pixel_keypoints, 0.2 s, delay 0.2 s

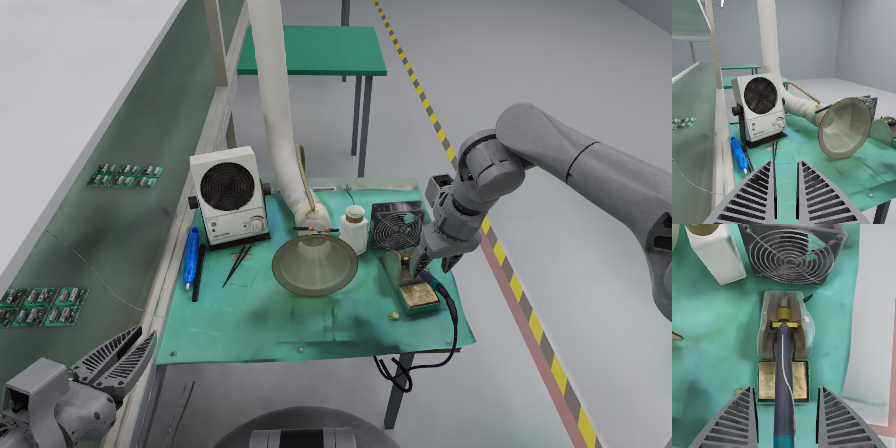R 193 93 920, -8 54 84, 97 -16 20, 60. L -301 177 695, 28 -43 86, 95 23 -20, 20. Camera 816, 3 -73 -68

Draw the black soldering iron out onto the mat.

R606532521580577523598572514 L249757500320676499296663501
